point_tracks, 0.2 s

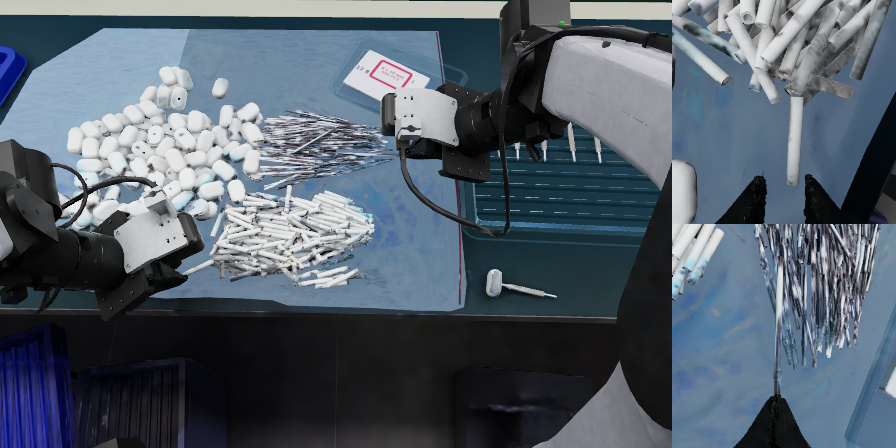R 100 -88 588, -50 14 86, 2 -99 17, 1. L -197 59 573, 44 18 88, 43 82 -38, 22. Camera 557, -1 -42 -91
0: (491.4, 122.5, 0.486)
1: (416.1, 161.6, 0.586)
2: (416.0, 145.3, 0.590)
10: (83.7, 261.2, 0.468)
11: (179.0, 287.2, 0.565)
12: (168.7, 257.7, 0.581)

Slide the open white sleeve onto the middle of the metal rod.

0: (491.3, 122.6, 0.486)
1: (416.0, 161.2, 0.587)
2: (415.9, 145.8, 0.590)
10: (83.5, 263.4, 0.469)
11: (185.4, 286.0, 0.561)
12: (175.7, 255.6, 0.578)
